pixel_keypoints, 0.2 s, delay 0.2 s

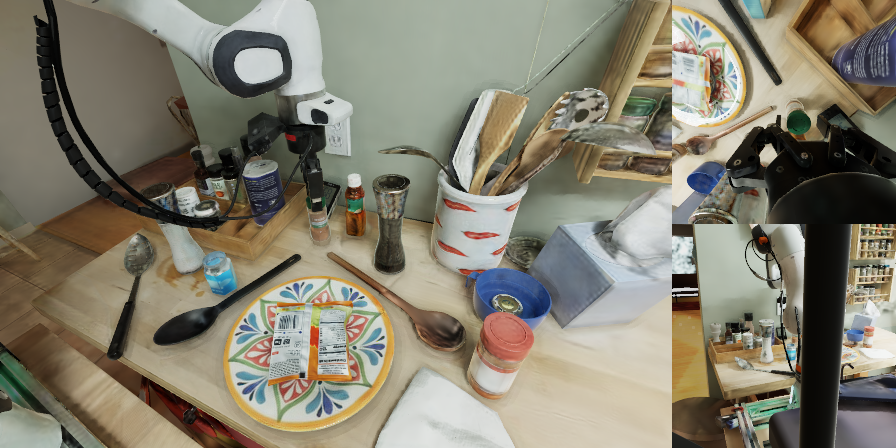R -46 -50 653, 7 82 57, -22 -54 81, 66. Camera 449, -8 -81 -59

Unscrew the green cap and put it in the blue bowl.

R472383496484479505476451495
